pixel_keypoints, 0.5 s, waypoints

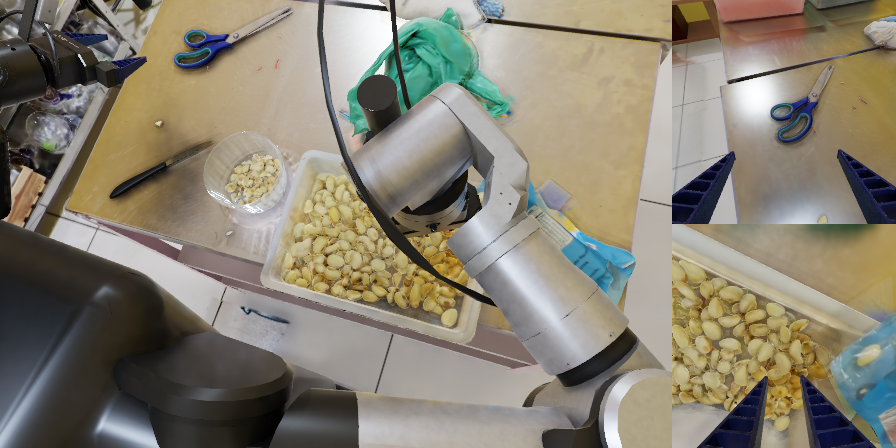R 140 8 685, 22 19 96, 96 -22 -18, 34. L -371 -305 837, 59 -48 65, 80 49 -35, 103. Camera 743, -19 -31 -93

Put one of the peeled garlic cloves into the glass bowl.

R597497553583529542615511546
